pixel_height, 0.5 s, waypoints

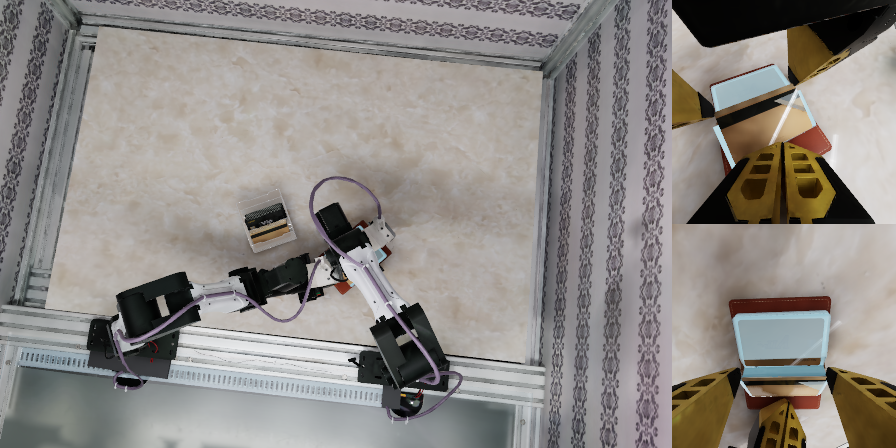R 40 1415 183, 11 99 9, 63 0 -78, 84. L -9 1435 143, 78 60 19, 24 0 -97, 0. Camera 1451, 0 98 18, 100 0 0

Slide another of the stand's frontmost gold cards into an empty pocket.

R355255036500500500494 L319276052499501506500
